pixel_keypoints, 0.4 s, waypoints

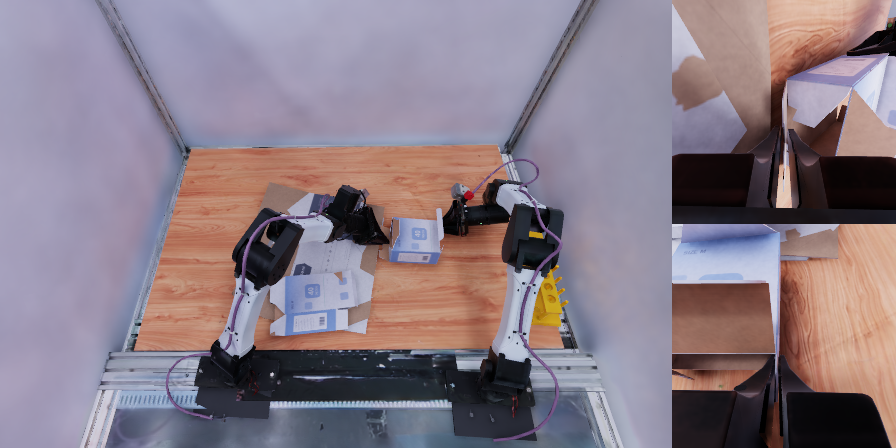R 299 10 1080, -95 10 29, 11 -77 63, 2. L 143 46 1074, 78 11 62, 61 -36 -71, 7. Camera 953, -2 -53 -85

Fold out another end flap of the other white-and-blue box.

R641499499599509502599503497 L508518483541521486537524480
